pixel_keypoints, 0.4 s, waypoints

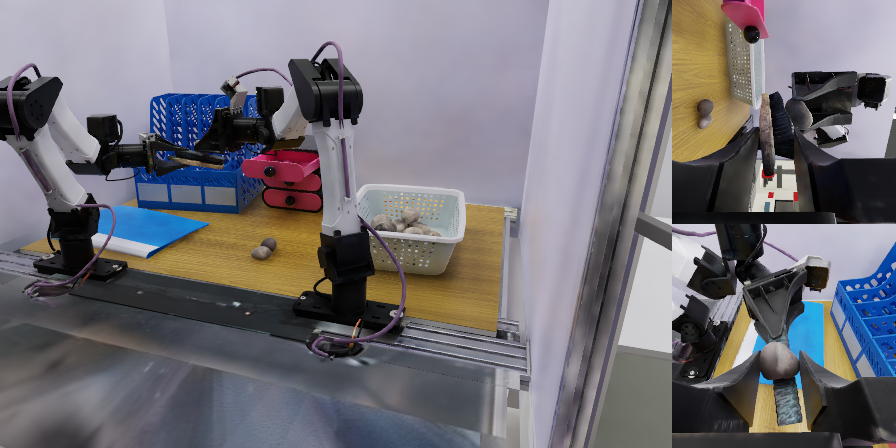R -314 -192 1181, -97 -8 22, 24 -30 92, 38. L -368 -163 1203, 95 -8 29, 2 -94 -34, 33. Camera 493, 0 -93 -36

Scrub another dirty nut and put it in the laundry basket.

R410393510361394524364392494 L296403500349393505349406495
